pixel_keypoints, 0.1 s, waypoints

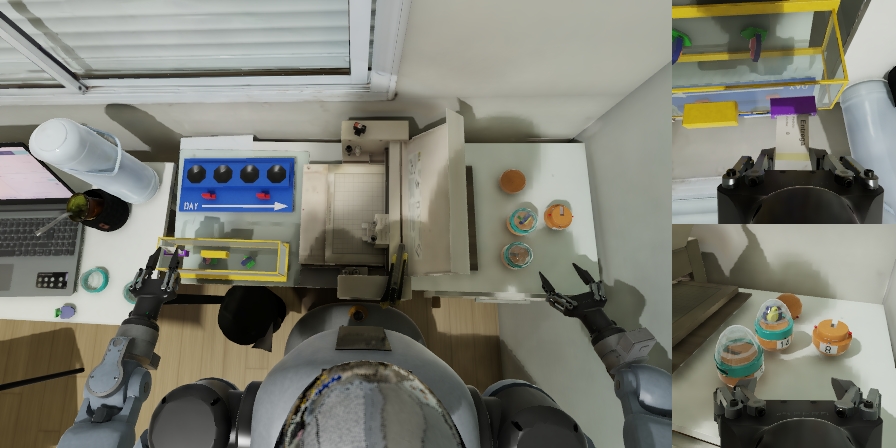R 532 110 921, -19 -70 69, 97 -25 1, 82. L -380 60 864, 3 -79 61, -100 -5 -1, 37. Camera 1002, -5 -22 -97

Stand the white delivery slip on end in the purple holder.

R752632498701576499738561499 L312612502320539503342541500
